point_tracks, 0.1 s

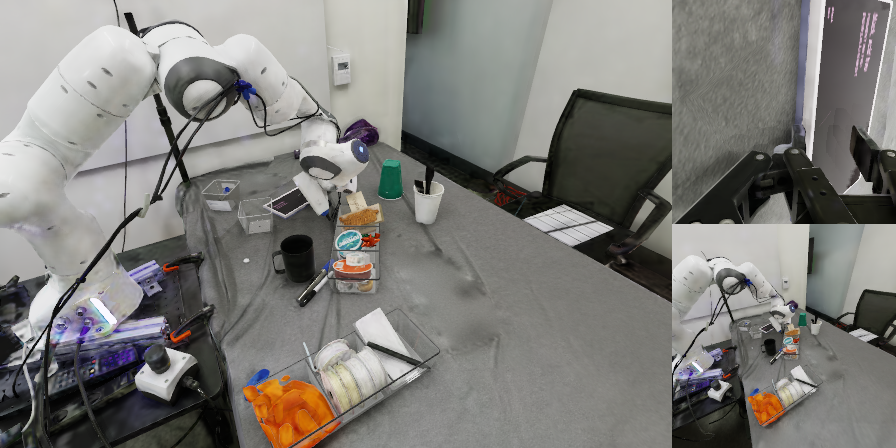R -104 -85 1181, -49 32 81, -56 -83 -2, 36. Camera 626, -6 -82 -57
0: (321.6, 184.9, 1.084)
1: (310.2, 205.9, 1.181)
2: (301.0, 192.5, 1.180)

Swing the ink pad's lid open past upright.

0: (317.2, 183.8, 1.093)
1: (306.0, 205.1, 1.190)
2: (297.0, 191.6, 1.189)
